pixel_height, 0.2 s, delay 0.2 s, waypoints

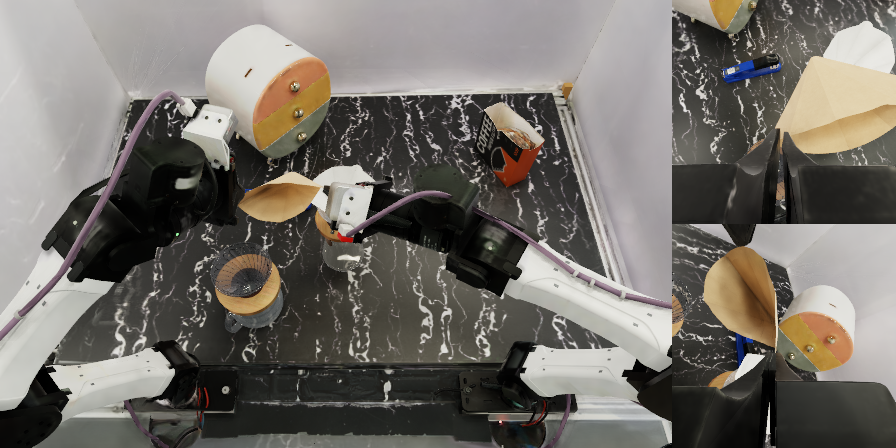R -31 597 420, -90 11 42, 25 -67 70, 0. L -167 602 429, 32 49 81, 94 -5 -34, 0. Camera 952, -3 85 52, 100 4 0

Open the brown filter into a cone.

R329191355500500500500 L262209338500498500500
